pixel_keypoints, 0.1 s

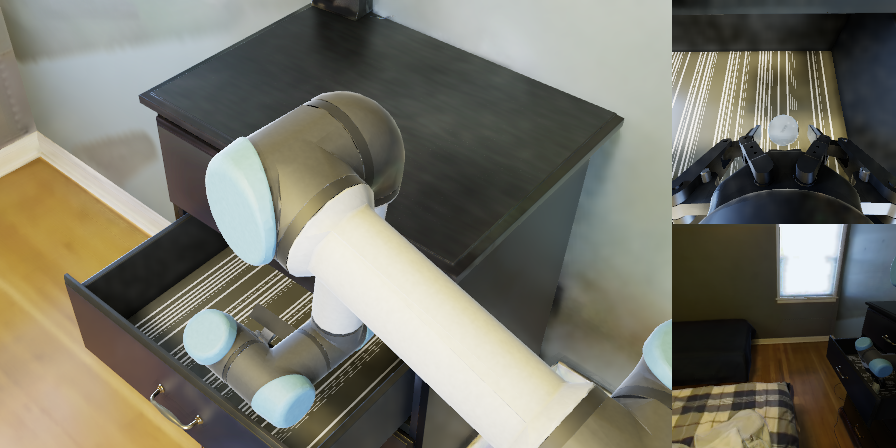R -80 265 1399, 33 39 86, 75 44 -49, 74. Camera 818, 0 -74 -67

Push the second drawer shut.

R418705488426706491471756487
